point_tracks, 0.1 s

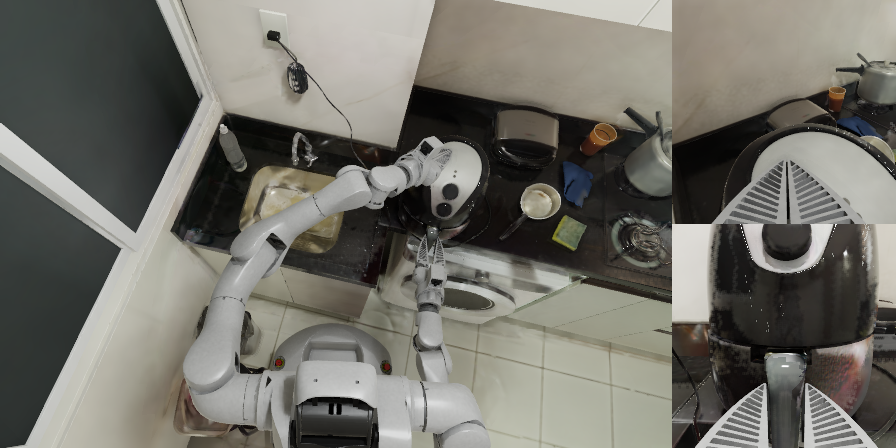R 311 55 1284, 17 -79 59, 98 17 -6, 32. L 322 -204 1133, 67 -35 65, 65 70 -29, 0. Camera 1289, 1 -40 -92
0: (430.0, 272.4, 1.212)
1: (423.1, 239.5, 1.285)
2: (438.9, 242.3, 1.282)
10: (425.9, 163.8, 1.055)
11: (450.1, 155.6, 1.130)
12: (445.0, 151.1, 1.136)

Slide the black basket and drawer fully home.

0: (430.1, 272.2, 1.213)
1: (427.9, 240.1, 1.284)
2: (434.0, 241.1, 1.283)
10: (425.4, 164.7, 1.058)
11: (449.3, 156.7, 1.135)
12: (444.3, 152.3, 1.140)
